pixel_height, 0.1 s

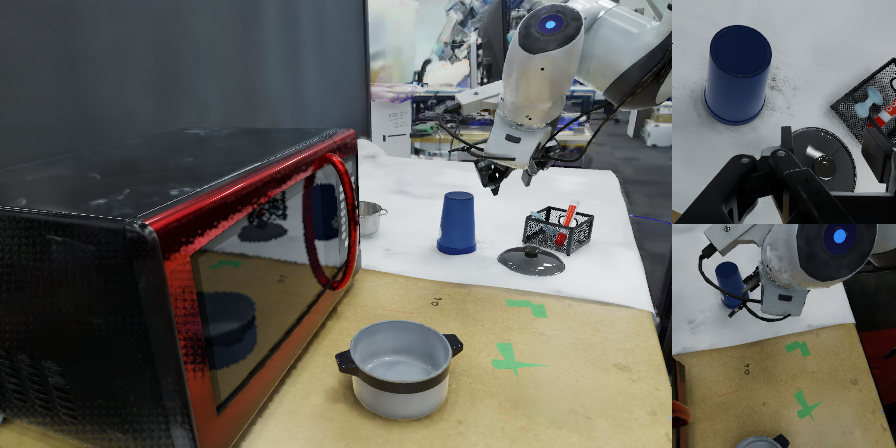R 311 227 791, 17 74 65, 97 -25 3, 55. Camera 394, -2 35 94, 100 4 0

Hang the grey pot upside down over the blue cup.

R500184174491481498501
